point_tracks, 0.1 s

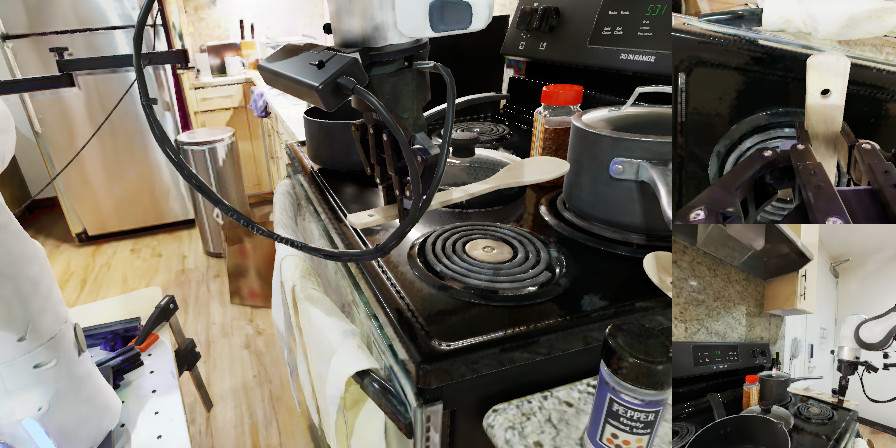R 69 -15 463, 16 85 50, -44 -39 81, 24. Camera 333, -7 -90 -44
0: (390.8, 95.9, 0.403)
1: (414.0, 218.1, 0.445)
2: (390.2, 202.6, 0.481)

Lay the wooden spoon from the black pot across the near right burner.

0: (401.0, 148.4, 0.410)
1: (416.4, 260.4, 0.459)
2: (405.4, 252.2, 0.475)
